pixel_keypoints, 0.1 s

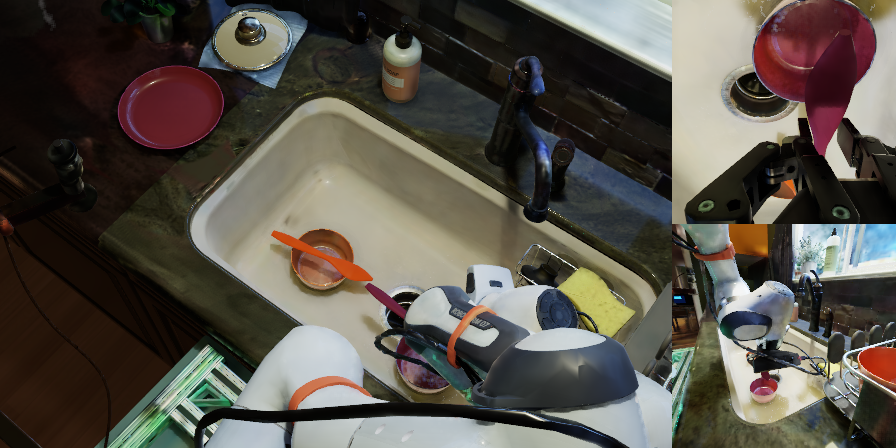R 158 184 1266, -35 20 92, -70 59 -40, 28. Camera 1098, 0 -50 -87

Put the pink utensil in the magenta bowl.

R646686506612687500605700509
